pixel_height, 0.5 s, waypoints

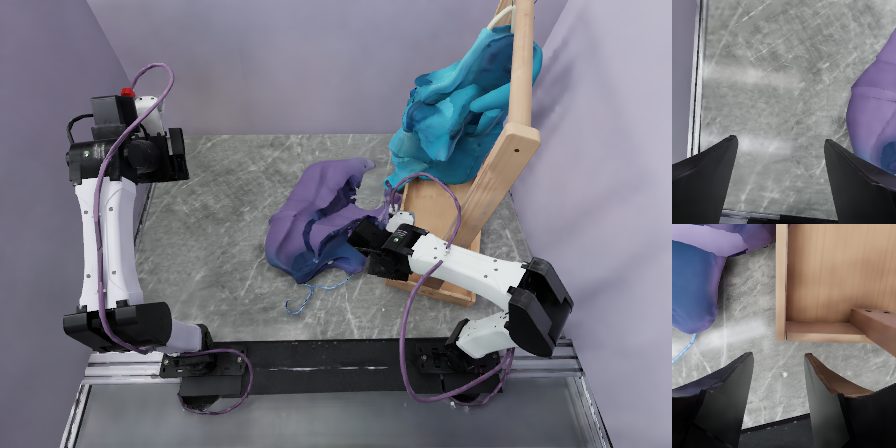R 139 857 386, 17 86 48, 97 -6 -24, 42. L -353 624 505, -7 73 68, 99 0 11, 71. Camera 956, 1 86 52, 100 -1 0

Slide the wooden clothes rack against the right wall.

R391261082504502504501 L167172332500500500501
